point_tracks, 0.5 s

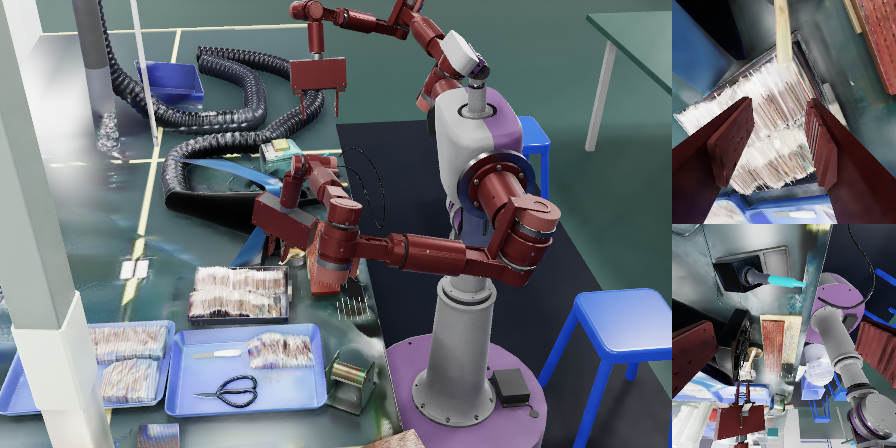R -47 -329 2245, 5 96 28, 99 -9 13, 91. L -151 77 1964, -20 72 66, 86 45 -24, 33. Camera 1284, 0 -83 -56
0: (317.9, 72.5, 2.211)
1: (301.5, 114.7, 2.238)
2: (338.6, 112.1, 2.252)
10: (285.0, 220.1, 1.885)
11: (286.4, 258.3, 1.958)
12: (269.3, 248.9, 1.970)

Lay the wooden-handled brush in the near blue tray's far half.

0: (317.3, 72.7, 2.213)
1: (300.7, 114.9, 2.239)
2: (338.0, 112.3, 2.254)
10: (293.4, 216.1, 1.913)
11: (294.7, 252.6, 1.990)
12: (277.2, 244.6, 1.998)
